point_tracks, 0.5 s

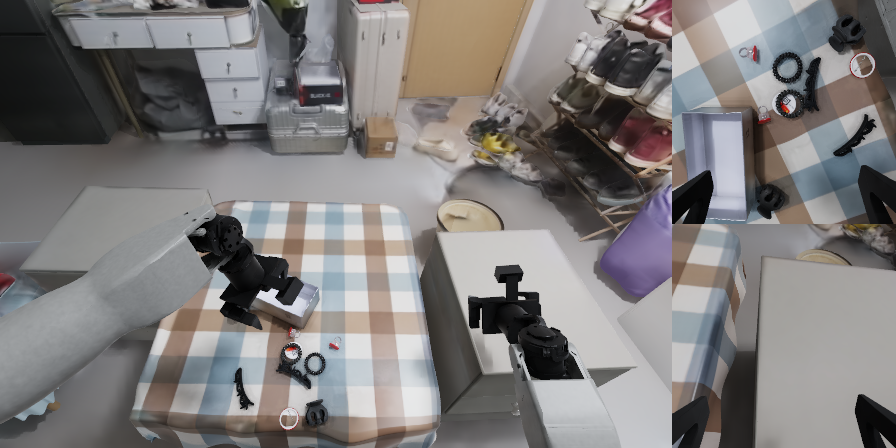R 345 164 731, 8 -20 98, 99 -9 -10, 90. L -131 159 652, 27 69 67, -42 71 -56, 89. Base. Camera 830, 2 -68 -73
0: (517.2, 325.6, 0.614)
1: (466.9, 300.3, 0.737)
2: (518.4, 296.7, 0.726)
10: (241.7, 268.1, 0.572)
11: (254.0, 329.6, 0.621)
12: (283.8, 282.5, 0.683)
base: (0.000, 0.000, 0.000)

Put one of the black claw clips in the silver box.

0: (517.1, 325.6, 0.614)
1: (466.8, 300.3, 0.737)
2: (518.2, 296.7, 0.726)
10: (272.1, 321.3, 0.574)
11: (263.3, 375.0, 0.628)
12: (306.7, 335.8, 0.680)
